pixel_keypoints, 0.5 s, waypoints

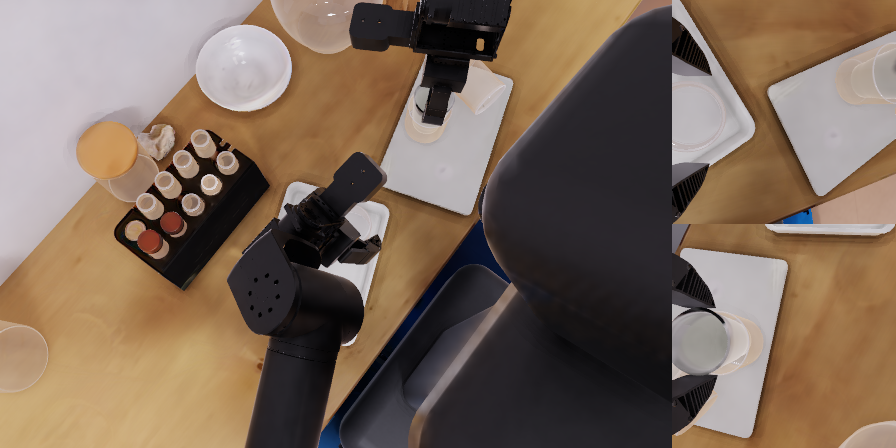R 143 -183 911, 1 25 97, 16 -96 25, 58. L 28 -3 932, 37 -10 92, 66 73 -19, 73. Camera 951, 0 -25 -97

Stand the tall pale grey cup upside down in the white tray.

R635231383591338390589272391 L445528417531519387477466419
